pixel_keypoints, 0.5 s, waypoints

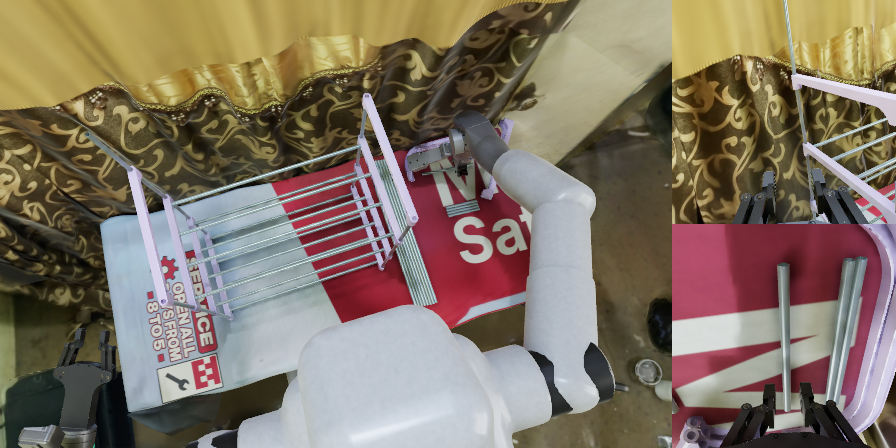R 337 -163 1278, 15 11 98, -21 -97 14, 21. L -396 183 746, 9 -98 18, 99 10 6, 30. Camera 1231, 0 -24 -97

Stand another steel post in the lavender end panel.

R623399514620424513617407512 L245783500274669500243665500
